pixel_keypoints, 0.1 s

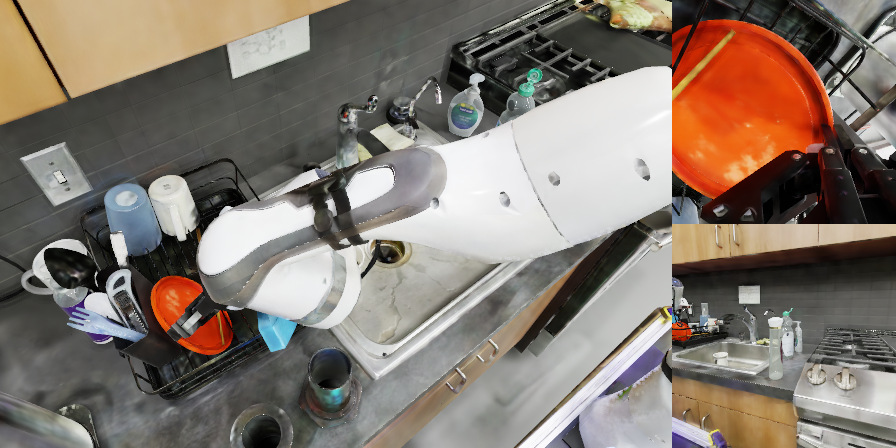R -234 159 654, -69 60 40, -23 34 -91, 5. Camera 875, 0 -63 -78

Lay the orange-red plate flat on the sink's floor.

R393579466342642455335654460
